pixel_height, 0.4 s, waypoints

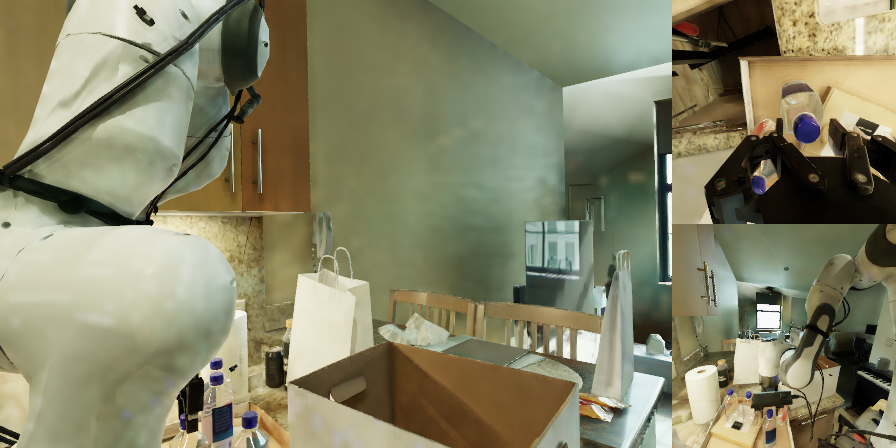R -289 363 751, 0 100 0, -55 0 83, 55. Camera 533, 0 -1 100, 100 2 0

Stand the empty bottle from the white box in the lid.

R188405200500500500503
